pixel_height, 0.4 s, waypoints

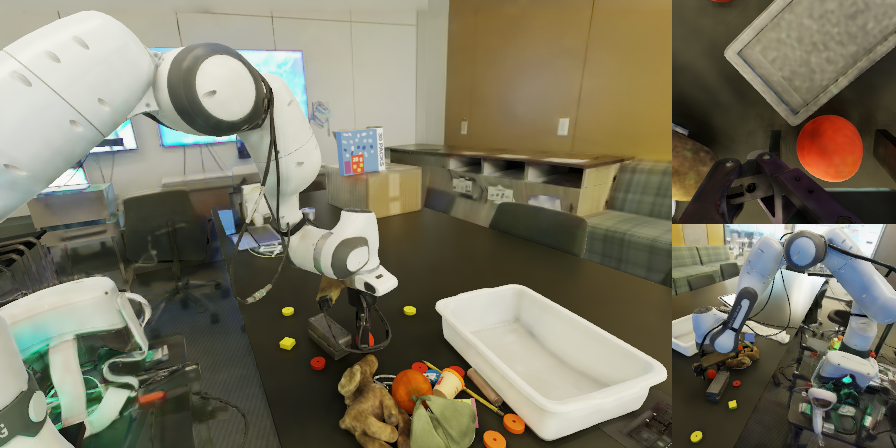R 43 537 709, 1 100 1, 9 -1 100, 67. Camera 552, -2 30 95, 100 6 0

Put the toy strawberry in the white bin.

R364341016500500501460
